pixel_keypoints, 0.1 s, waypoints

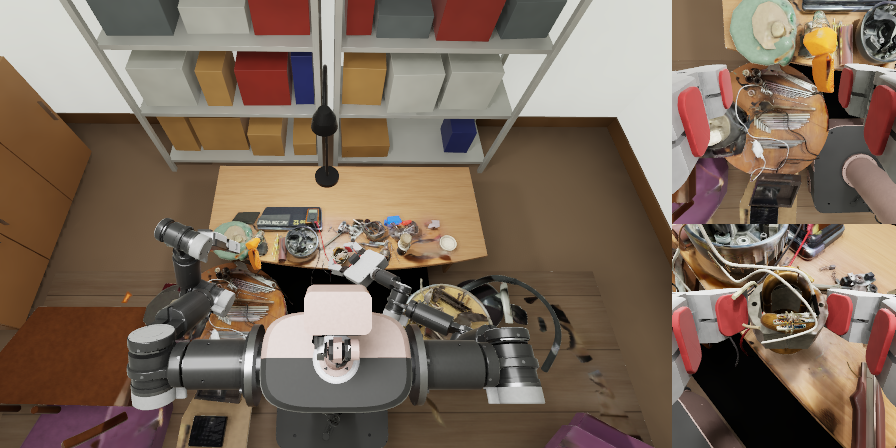R 10 131 1534, -50 -19 84, 72 -63 29, 50. L -415 88 1280, -1 18 98, 100 4 0, 106. Camera 1494, 1 -46 -89

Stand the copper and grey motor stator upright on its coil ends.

R518559507497554508507541505 L373531500401538500369536500
